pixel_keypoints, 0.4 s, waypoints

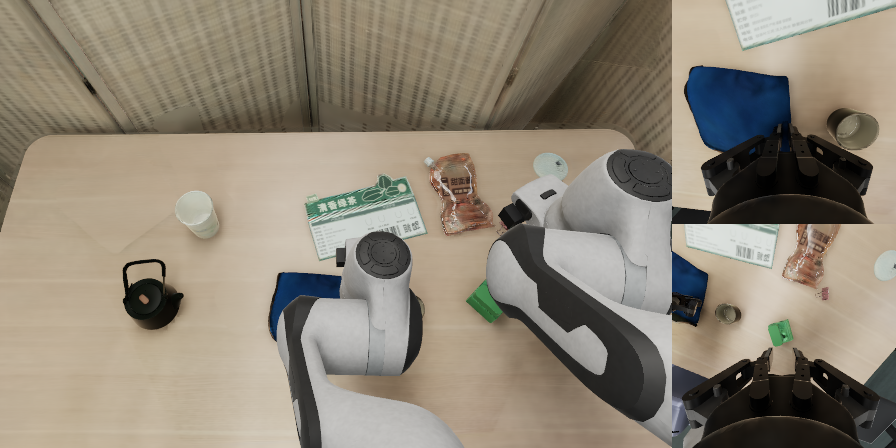R 306 85 757, 1 41 91, 89 -43 18, 32. L 41 173 876, -5 41 91, 100 -2 7, 10. Camera 903, -1 -41 -91

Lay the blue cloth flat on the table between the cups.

R718538500675587500699568499 L528611498535637500507637497
